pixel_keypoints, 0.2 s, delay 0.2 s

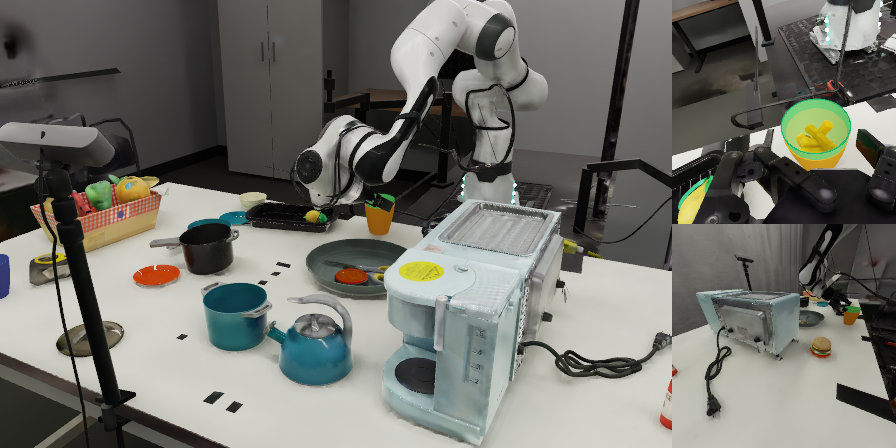R 102 -61 1448, 46 17 87, 77 40 -49, 88. Camera 555, 0 -93 -36

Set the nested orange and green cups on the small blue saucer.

R526449515528455514561478514
